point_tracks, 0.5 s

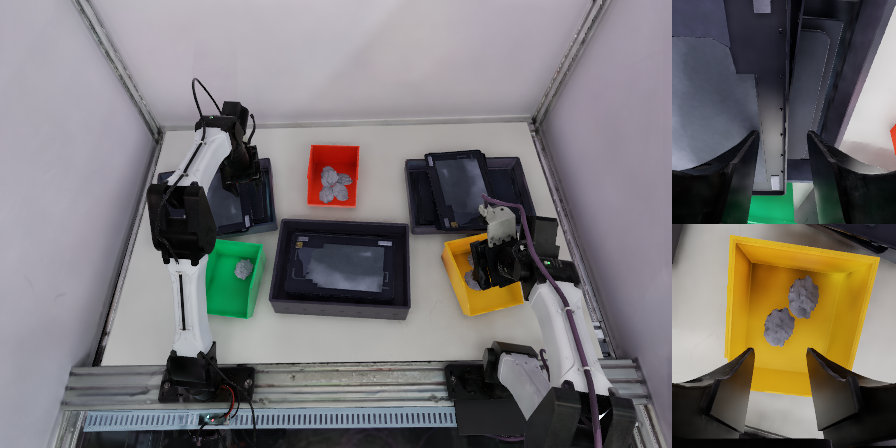R 332 102 928, -19 -7 98, 94 -32 15, 51. L -234 -92 1100, -3 30 95, 98 -20 9, 46. Camera 953, -3 -52 -85
0: (520.2, 281.2, 0.810)
1: (472.5, 275.7, 0.923)
2: (500.9, 264.9, 0.934)
10: (237.2, 169.3, 0.985)
11: (258.9, 186.2, 1.103)
12: (233.6, 191.1, 1.097)

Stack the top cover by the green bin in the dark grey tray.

0: (520.2, 281.1, 0.810)
1: (472.2, 275.7, 0.923)
2: (501.0, 264.7, 0.934)
10: (237.3, 168.7, 0.984)
11: (259.0, 185.6, 1.101)
12: (233.7, 190.5, 1.095)
